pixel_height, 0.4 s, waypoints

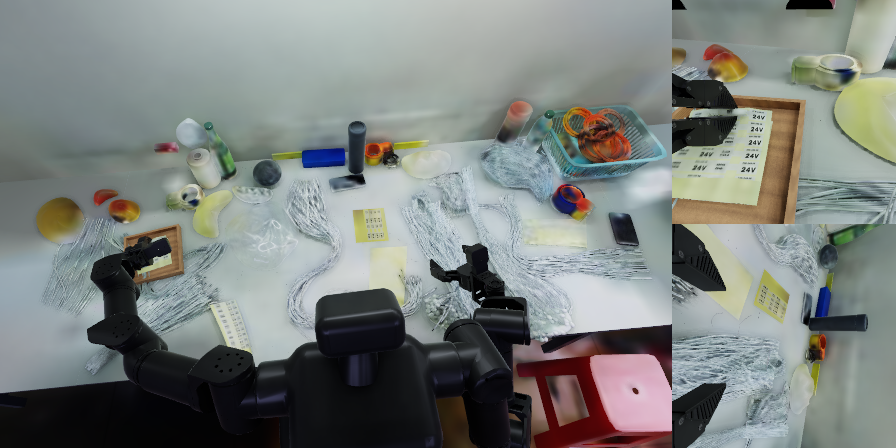R 314 1060 525, -31 57 76, 92 -3 40, 108. L -707 1163 630, -29 66 69, 25 75 -61, 9. Camera 1207, -2 86 52, 100 3 0

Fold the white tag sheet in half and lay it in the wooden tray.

L149244040500500500491
